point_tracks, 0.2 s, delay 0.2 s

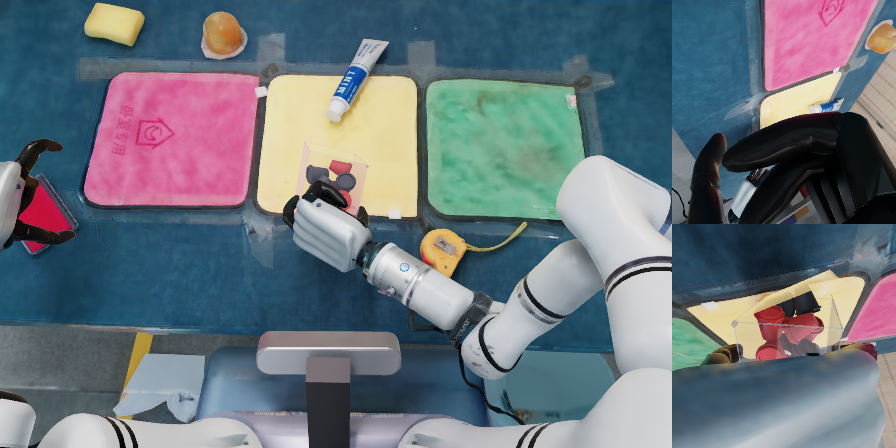R -7 -28 847, 3 -32 95, -98 -20 -4, 87, tips -13 78 142, -19 150 150, -26 80 93, -40 82 78, -56 82 70. L -357 -38 746, 57 -13 81, -8 -99 -10, 101, tips 17 70 144, 29 160 145, 28 79 83, 42 83 73, 66 79 80. Camera 874, -2 -41 -91
0: (327.2, 232.6, 0.734)
1: (366.5, 212.4, 0.849)
2: (295.4, 197.7, 0.846)
3: (-0.013, 0.078, 0.142)
4: (-0.019, 0.150, 0.150)
5: (-0.026, 0.080, 0.093)
6: (-0.040, 0.082, 0.078)
7: (-0.056, 0.082, 0.070)
10: (-40.3, 203.7, 0.649)
11: (55.3, 147.6, 0.740)
12: (67.5, 240.4, 0.752)
13: (0.017, 0.070, 0.144)
14: (0.029, 0.160, 0.145)
15: (0.028, 0.079, 0.083)
16: (0.042, 0.083, 0.073)
17: (0.066, 0.079, 0.080)

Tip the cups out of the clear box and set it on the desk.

0: (355.2, 247.2, 0.732)
1: (384.6, 210.9, 0.839)
2: (330.9, 201.2, 0.837)
